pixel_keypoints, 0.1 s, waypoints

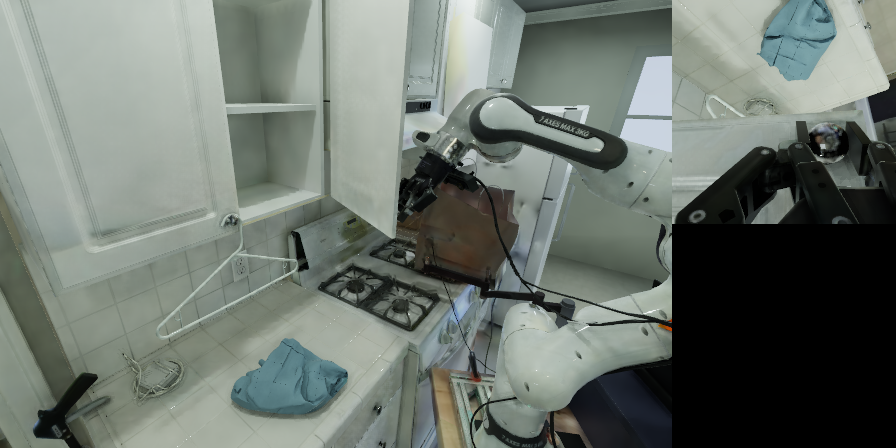R 158 -23 784, -57 80 16, 29 38 -88, 32. Camera 777, 0 -92 -38

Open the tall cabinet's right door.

R602418561579477527584480566
